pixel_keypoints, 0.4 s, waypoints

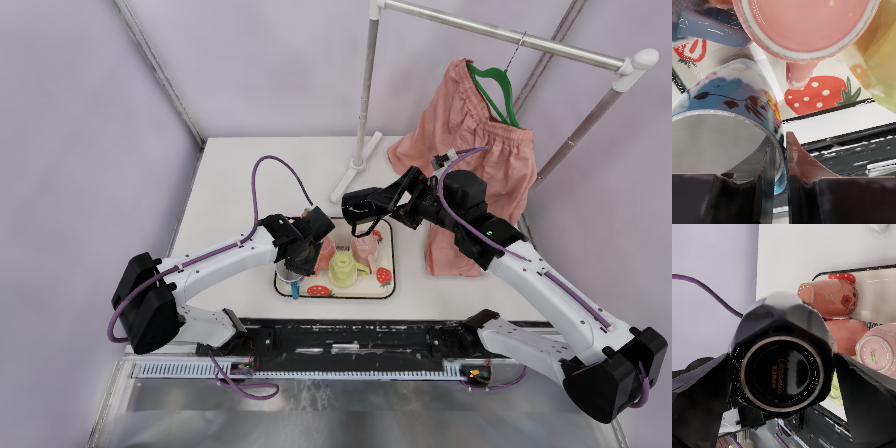R 109 -48 691, -63 -39 67, 57 36 74, 78. L -82 125 797, 10 26 96, 94 28 -18, 6. Camera 856, -3 -49 -87

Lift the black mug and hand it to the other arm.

R589499500541462523552476479 L459565505471576505464572503
